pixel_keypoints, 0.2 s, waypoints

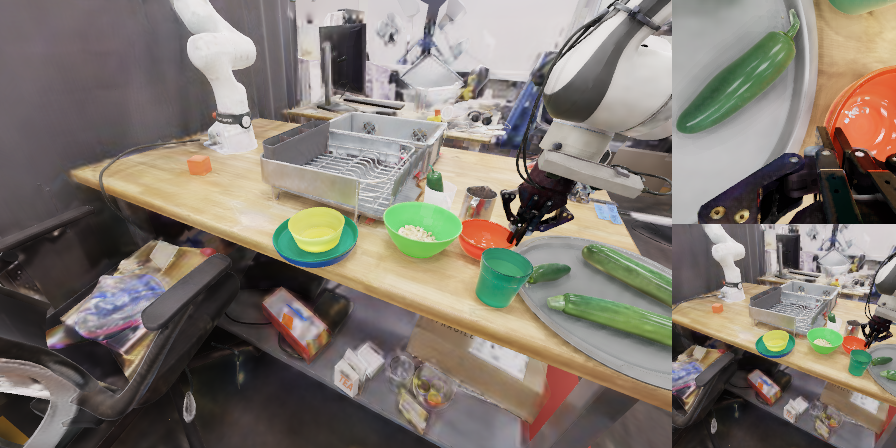R 357 29 587, -25 86 44, -91 -37 19, 6. Camera 390, 1 -84 -54

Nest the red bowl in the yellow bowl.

R714437492685523494675518492
